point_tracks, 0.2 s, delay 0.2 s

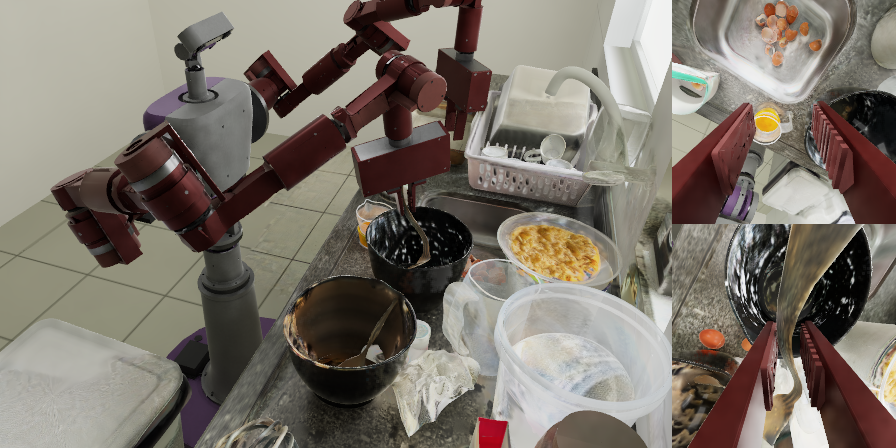R 132 -35 1017, 16 66 73, 95 -30 6, 14. L 262 -209 1199, -1 82 57, 25 55 -80, 37. Camera 975, 0 -83 -56
0: (401.4, 157.8, 0.929)
1: (397.6, 208.3, 1.016)
2: (414.6, 202.9, 1.018)
10: (461.5, 77.3, 1.131)
11: (459.6, 135.5, 1.176)
12: (448.6, 124.9, 1.222)

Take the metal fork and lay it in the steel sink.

0: (408.3, 132.8, 1.017)
1: (417.4, 184.7, 1.089)
2: (423.2, 178.9, 1.097)
10: (462.7, 75.8, 1.132)
11: (461.1, 133.9, 1.177)
12: (450.0, 123.6, 1.222)
